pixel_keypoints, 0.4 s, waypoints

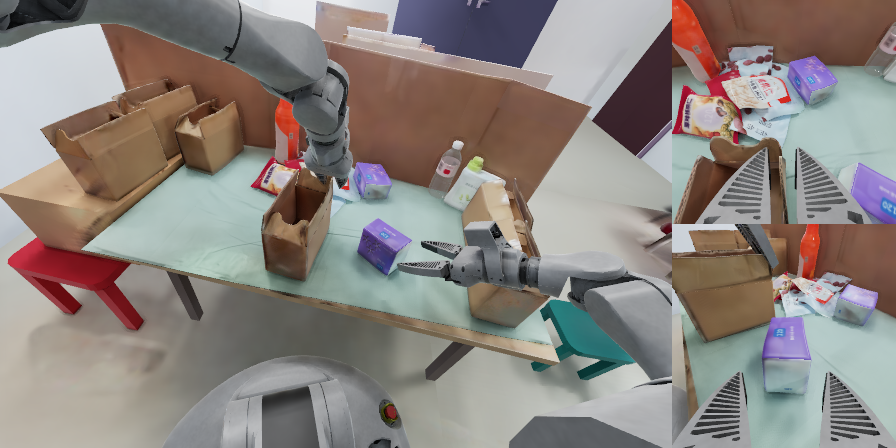R 199 80 691, -65 -3 76, 69 -43 58, 103. L -9 -114 730, 4 23 97, 96 26 -10, 34. Base. Head -15 45. Camera 603, 12 -72 -69

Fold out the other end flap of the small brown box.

R619558518560568513587531518 L479467394494508399470498403 B500500500 E500499
